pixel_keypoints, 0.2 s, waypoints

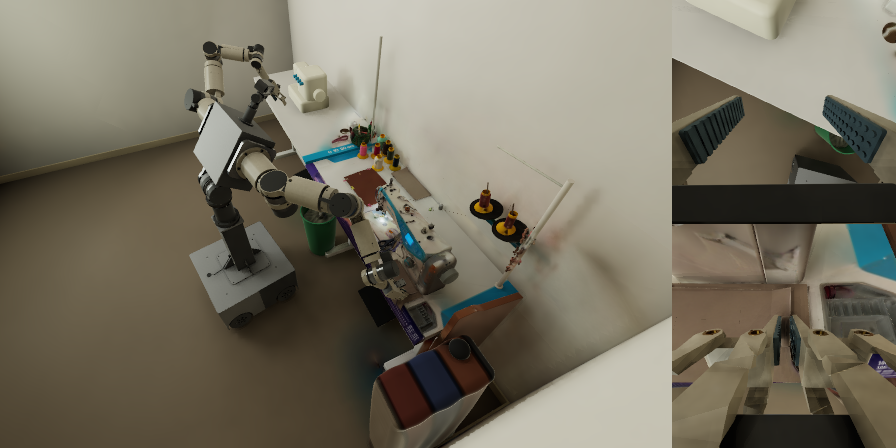R 287 290 1352, 57 34 75, 37 71 -60, 9. L -345 -761 2018, 27 34 90, 77 49 -41, 76. Base. Head -46 47. Camera 1254, 0 -65 -76

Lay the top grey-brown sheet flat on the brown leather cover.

R553587482565593481568598486 L437299500 E501500
